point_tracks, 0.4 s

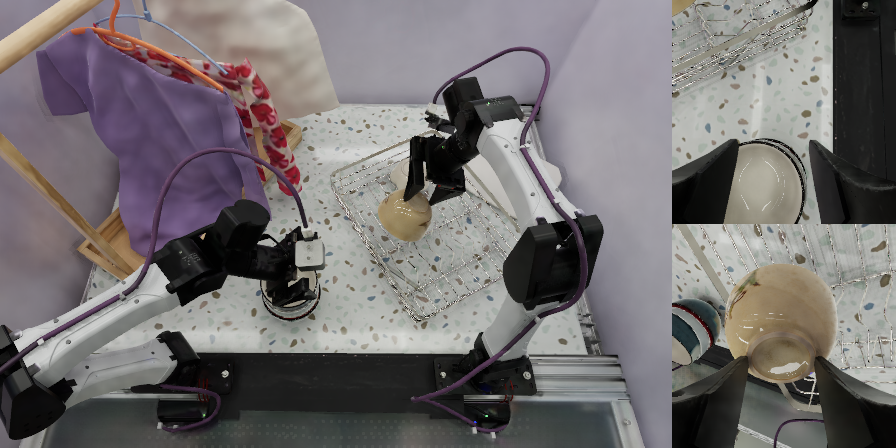R 169 -58 891, -37 32 87, 93 14 35, 57. L -43 99 802, 84 20 51, 6 90 -43, 59. Camera 952, 0 -48 -87
0: (455.6, 170.5, 0.787)
1: (402.8, 192.6, 0.878)
2: (435.6, 198.6, 0.905)
10: (251.1, 268.9, 0.741)
11: (313.3, 299.5, 0.785)
12: (311.9, 258.0, 0.820)

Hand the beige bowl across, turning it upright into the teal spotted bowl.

0: (466.5, 187.7, 0.773)
1: (403.3, 198.1, 0.838)
2: (413.7, 204.8, 0.863)
10: (263.1, 268.3, 0.745)
11: (336.0, 283.9, 0.751)
12: (328.8, 242.5, 0.790)
